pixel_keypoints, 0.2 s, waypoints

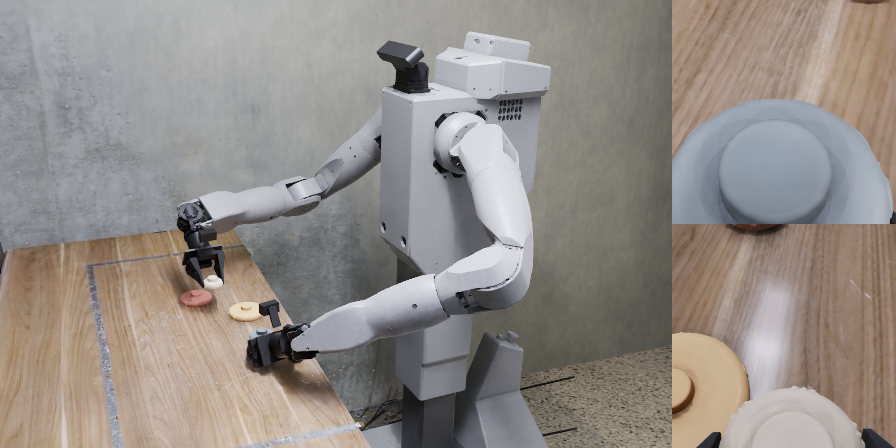R -325 151 1954, 39 79 -48, -88 16 -45, 51. L -174 296 1781, -50 20 84, 82 -19 53, 73. Base. Camera 903, 0 -94 -34

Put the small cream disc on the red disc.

R357528510378579507367582516 L450679500437679494419688506
